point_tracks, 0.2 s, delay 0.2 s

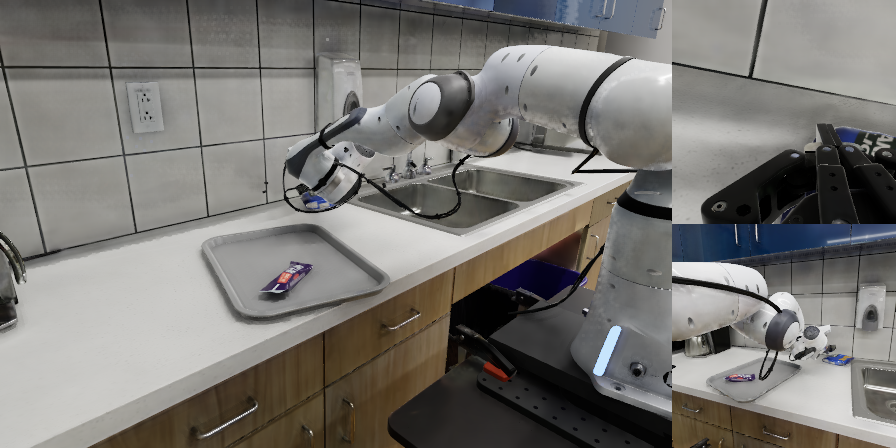R -101 -103 1352, -49 26 83, 69 -46 55, 0. Camera 397, 0 -95 -32
0: (321.0, 176.4, 1.252)
1: (300.2, 191.5, 1.346)
2: (305.2, 188.6, 1.358)

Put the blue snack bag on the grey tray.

0: (321.2, 179.4, 1.254)
1: (300.5, 194.4, 1.348)
2: (305.3, 191.6, 1.359)
